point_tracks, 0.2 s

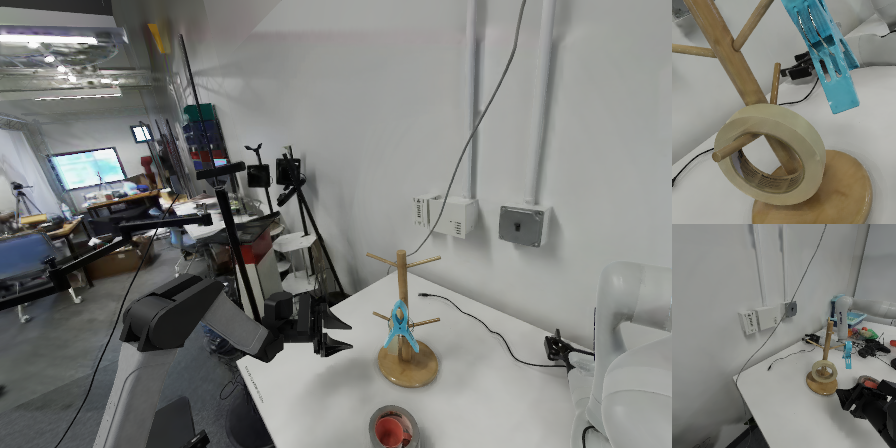R 32 302 711, 100 0 4, 3 69 -72, 47. Camera 641, -13 -93 -33
0: (302.8, 338.1, 0.706)
1: (347.3, 325.2, 0.735)
2: (348.8, 350.2, 0.687)

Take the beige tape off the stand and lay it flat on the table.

0: (308.8, 340.0, 0.735)
1: (352.5, 328.8, 0.749)
2: (352.4, 354.4, 0.703)
